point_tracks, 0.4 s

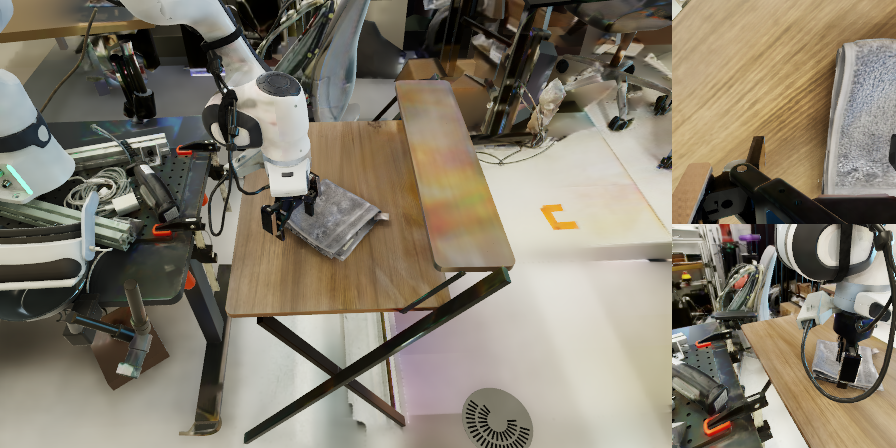R -86 8 989, 1 67 74, 64 -57 52, 87. Camera 782, -1 -67 -74
0: (291.7, 186.5, 0.900)
1: (278.5, 242.4, 0.961)
2: (312.6, 213.5, 1.016)

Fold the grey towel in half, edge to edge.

0: (294.8, 191.0, 0.913)
1: (288.4, 239.7, 0.985)
2: (308.3, 222.7, 1.018)
